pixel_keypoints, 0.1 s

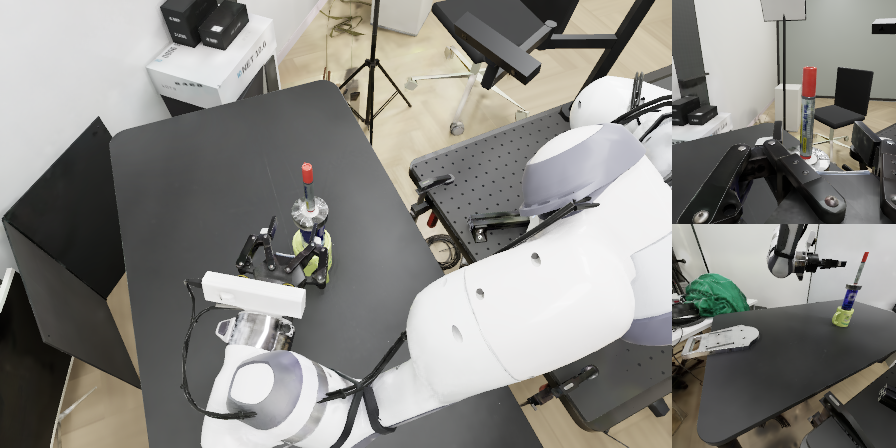R -68 1 696, 19 -84 51, 98 16 -11, 64. Camera 894, 0 -53 -85

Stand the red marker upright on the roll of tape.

done
